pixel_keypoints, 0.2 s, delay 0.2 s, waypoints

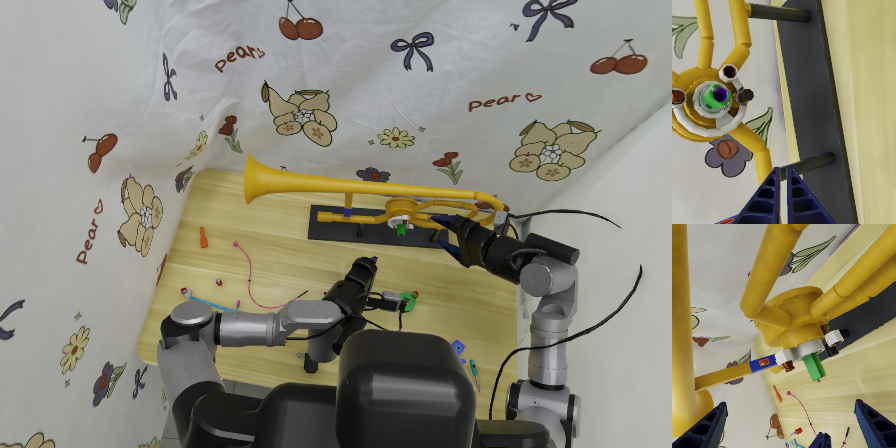R 242 15 1137, -59 -36 72, 33 71 63, 80. L 98 92 1195, 48 -43 76, -18 80 57, 7. Camera 1292, 1 -41 -91

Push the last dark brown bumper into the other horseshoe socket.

R640540500597489502604529499 L512610497531584504531566505
